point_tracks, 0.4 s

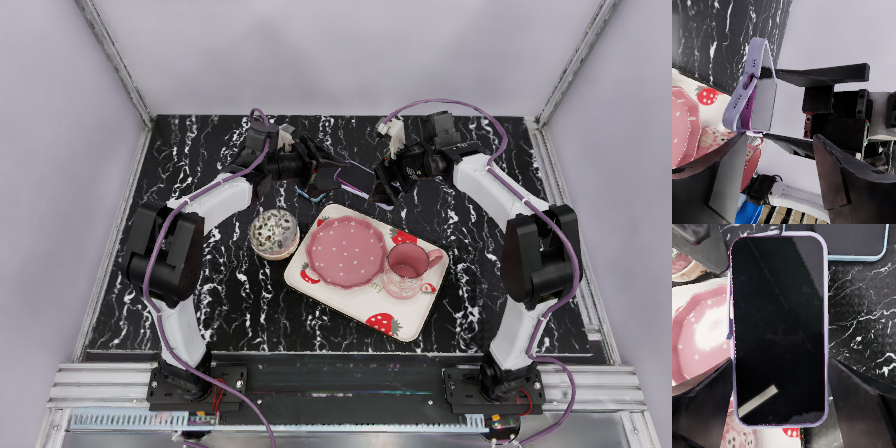R 98 -85 983, -75 7 66, 48 -63 61, 75. L 6 -112 957, 83 -16 53, 30 -68 -67, 55. Camera 959, 0 -50 -86
0: (426.3, 179.4, 0.904)
1: (370.4, 199.0, 0.954)
2: (388.0, 174.7, 1.012)
10: (290.2, 178.7, 0.894)
11: (343.8, 159.8, 0.932)
12: (333.5, 185.7, 0.982)

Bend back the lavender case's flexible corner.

0: (426.3, 179.4, 0.904)
1: (374.3, 193.6, 0.966)
2: (384.3, 179.7, 0.999)
10: (292.0, 179.2, 0.899)
11: (345.2, 160.6, 0.938)
12: (334.8, 186.8, 0.988)
